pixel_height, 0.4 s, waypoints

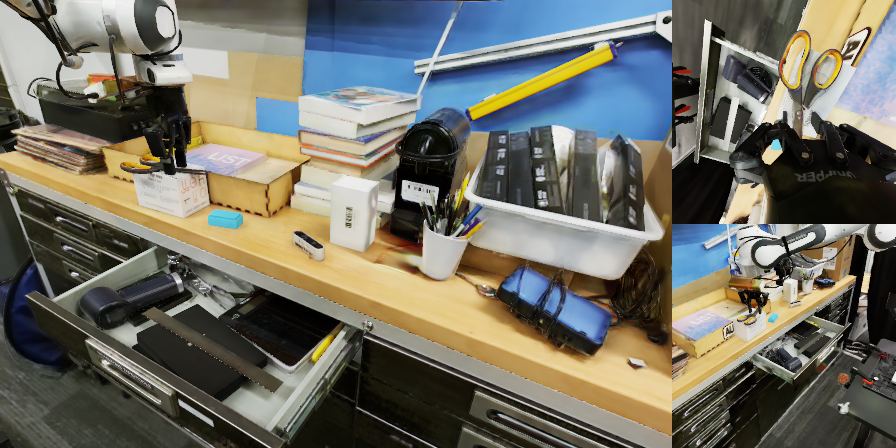R -329 284 769, -1 100 -2, 14 2 99, 46. Camera 730, 2 47 88, 100 -4 0

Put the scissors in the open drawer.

R175167443502500499457
